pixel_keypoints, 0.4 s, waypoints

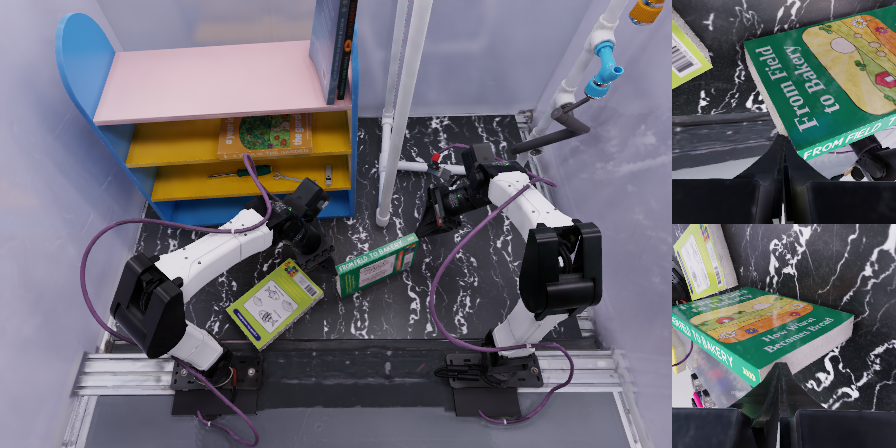R 190 18 947, -72 30 63, 69 14 71, 0. L -8 99 905, 40 38 83, 84 -53 -16, 0. Camera 963, -3 -51 -86

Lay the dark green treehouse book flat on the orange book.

R621475501574507498579509497 L474517515509544500503552502
